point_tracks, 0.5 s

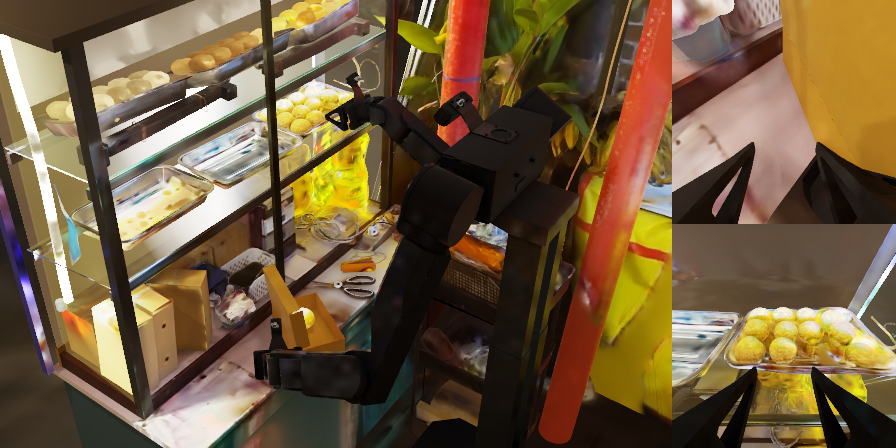R 0 -302 2141, -77 -6 64, 59 -46 67, 63. L -141 336 1931, -10 10 99, 99 -8 10, 69. Camera 1355, 0 -83 -56
0: (371.1, 111.4, 2.064)
1: (326.9, 118.4, 2.113)
2: (344.8, 107.4, 2.168)
10: (279.6, 365.0, 1.812)
11: (296.5, 359.4, 1.936)
12: (260.1, 362.9, 1.926)

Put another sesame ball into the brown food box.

0: (356.5, 101.6, 2.074)
1: (315.9, 117.1, 2.131)
2: (333.9, 106.3, 2.186)
10: (279.6, 365.0, 1.812)
11: (296.6, 359.4, 1.936)
12: (259.9, 363.0, 1.926)
